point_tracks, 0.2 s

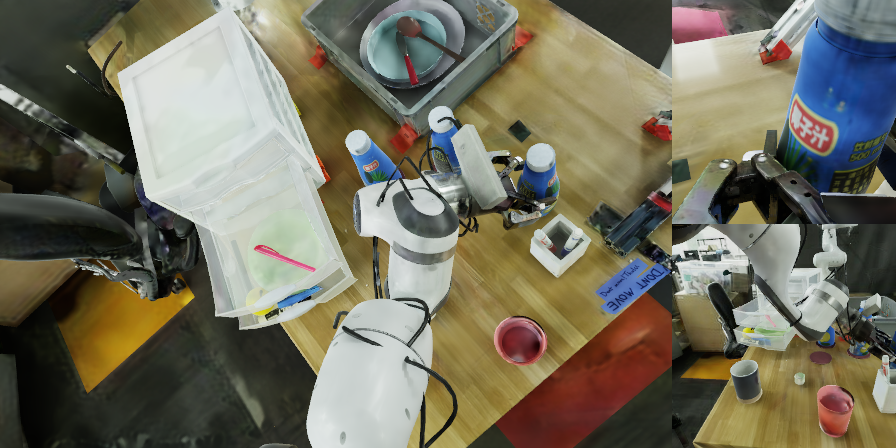R 362 -75 868, 95 -18 24, 26 89 -38, 67. Camera 979, -33 -28 -90
0: (481.1, 192.8, 0.839)
1: (530.8, 160.8, 0.884)
2: (551.7, 203.0, 0.851)

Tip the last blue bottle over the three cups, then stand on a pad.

0: (480.1, 191.0, 0.824)
1: (535.5, 168.2, 0.861)
2: (547.0, 191.4, 0.843)
